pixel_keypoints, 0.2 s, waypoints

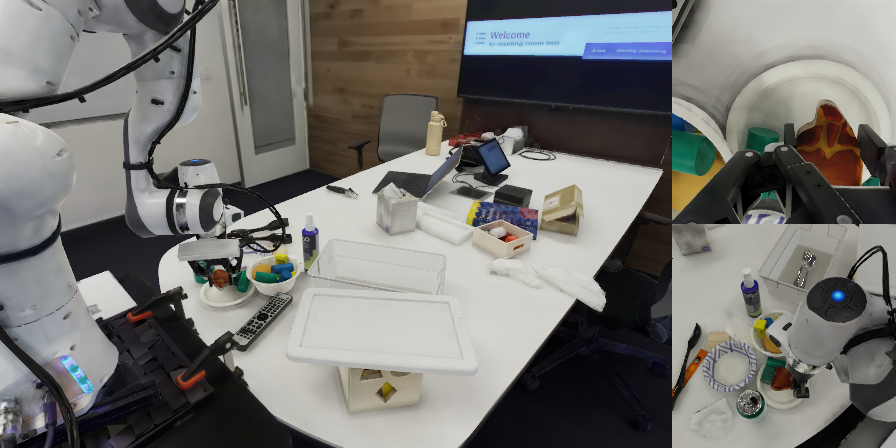R -309 156 988, 0 85 52, -99 8 -12, 49. Camera 635, -1 -90 -44

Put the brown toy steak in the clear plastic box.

R378531501391586498381587503
